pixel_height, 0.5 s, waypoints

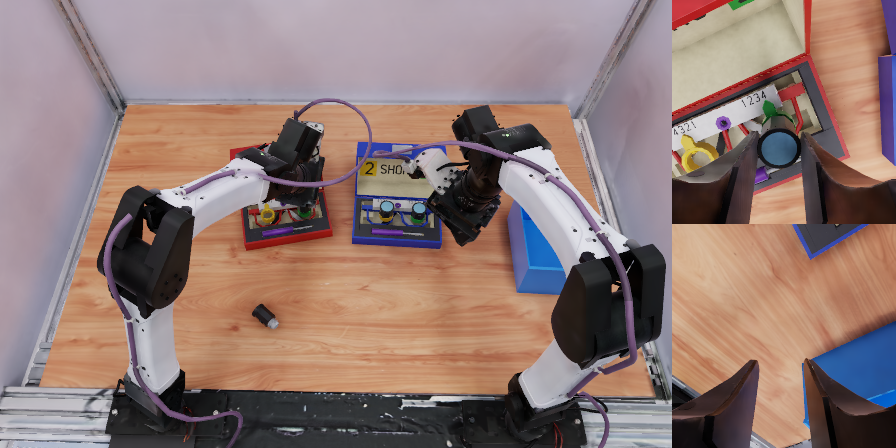R 213 787 473, -20 97 15, 59 -1 81, 35. L -83 863 603, 15 81 57, 97 -1 -24, 29. Camera 942, -2 85 53, 100 2 0

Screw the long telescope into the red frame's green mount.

R464231155500500500499 L303206062496557501483
